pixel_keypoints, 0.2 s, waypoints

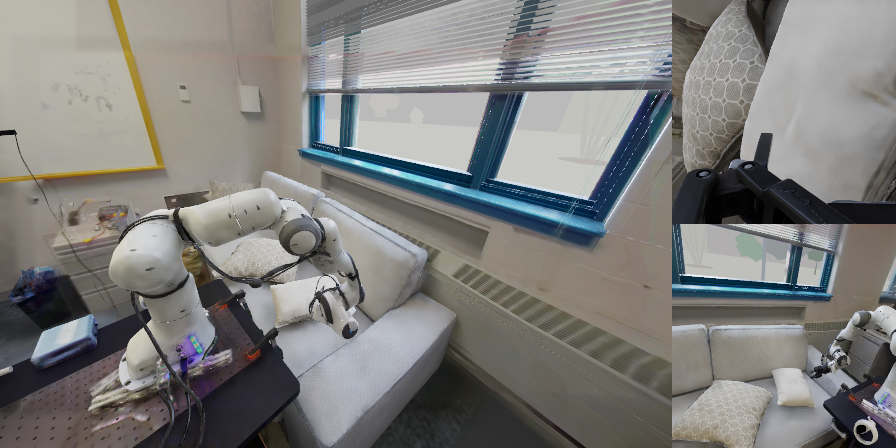R -79 390 1135, -38 0 92, 40 90 16, 87. Camera 1000, 4 -90 -44

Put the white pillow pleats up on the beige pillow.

R489649509482617517485648508
